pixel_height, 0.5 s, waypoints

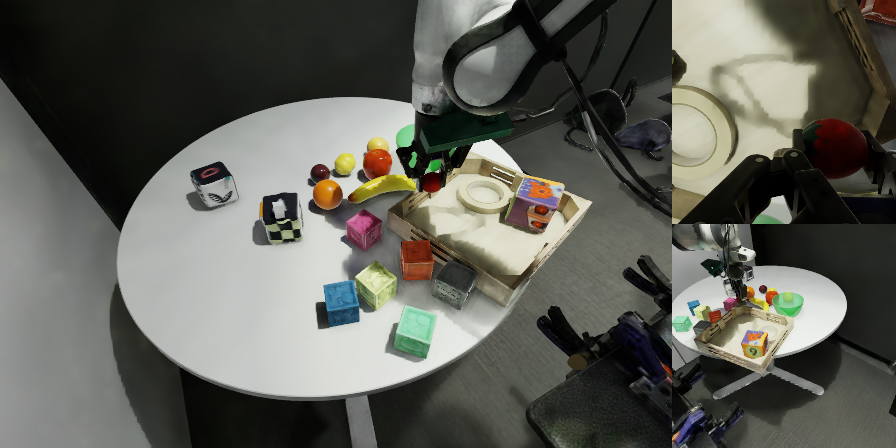R 153 443 533, 4 100 0, -98 4 -19, 43. Camera 554, -6 71 70, 100 8 0

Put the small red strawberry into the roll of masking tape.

R483176078499473504460
